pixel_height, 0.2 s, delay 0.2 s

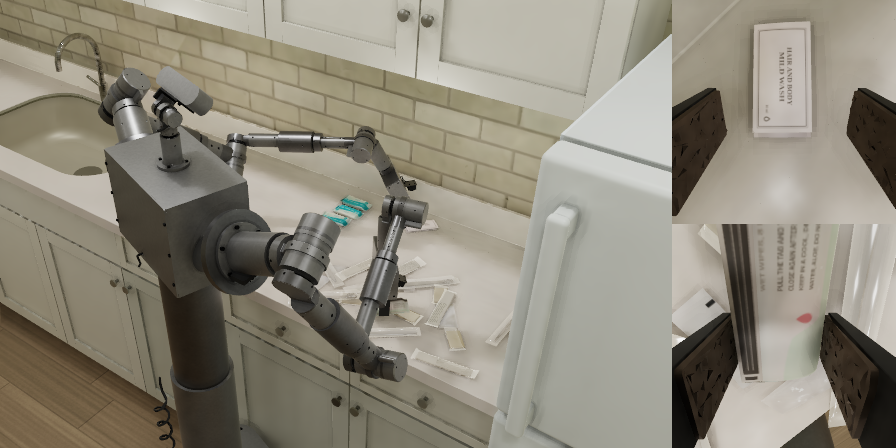R 118 1226 1431, -1 100 0, 7 0 -100, 41. L 218 1206 1835, 46 88 9, 17 1 -99, 62. Camera 1275, 0 56 83, 100 0 0

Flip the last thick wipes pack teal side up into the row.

R386290074522490502496 L405206089483504493501
